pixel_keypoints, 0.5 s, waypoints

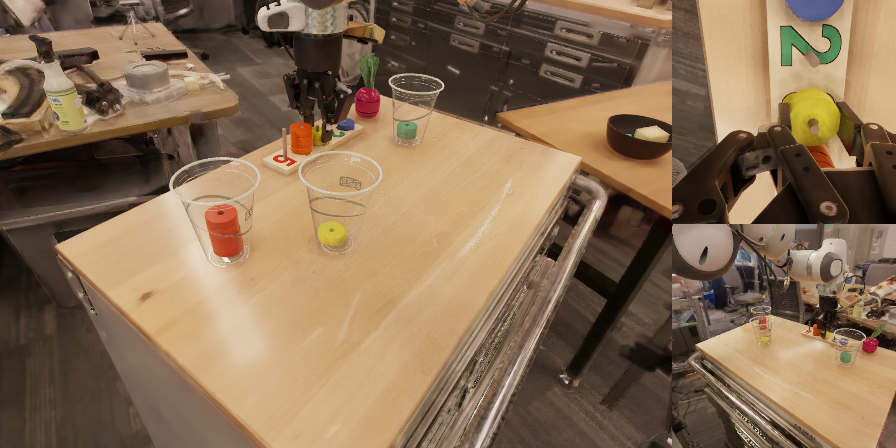R -32 -158 721, -4 79 62, 78 40 -47, 37. Camera 348, 4 -79 -62

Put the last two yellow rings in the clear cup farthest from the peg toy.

R484226466479336458489341482
